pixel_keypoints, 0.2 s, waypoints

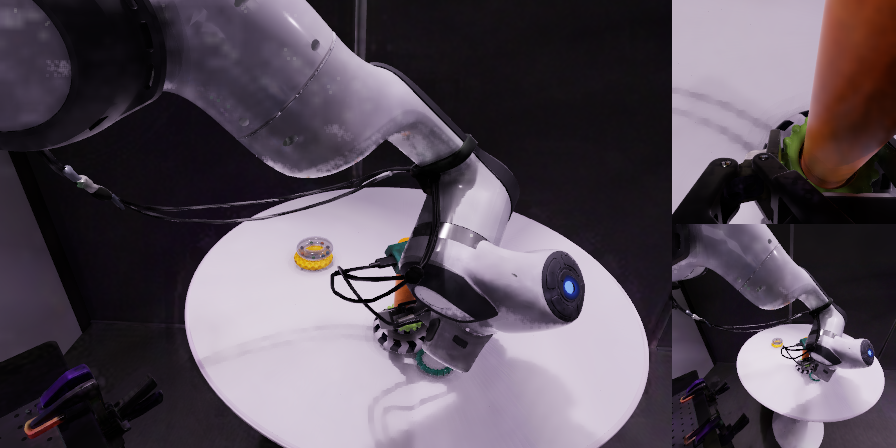R 115 153 706, -32 27 91, 91 -19 38, 66. Camera 525, 0 -87 -48

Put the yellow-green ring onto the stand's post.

R605620507543637506592613511
